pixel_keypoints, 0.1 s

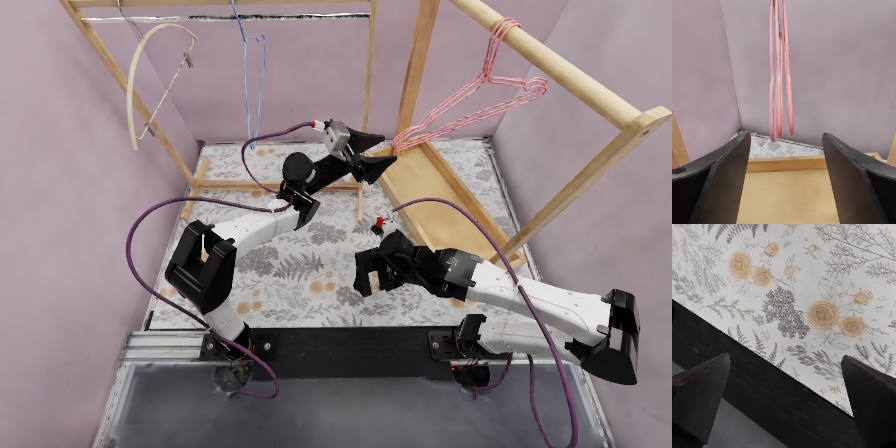R 90 137 750, -49 4 87, 85 -19 49, 93. L 108 -169 662, 86 -49 -18, 36 81 -47, 60. Camera 852, -2 -52 -86

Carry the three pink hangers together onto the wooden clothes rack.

R568590500517591500553572500 L494431501548410498533371505
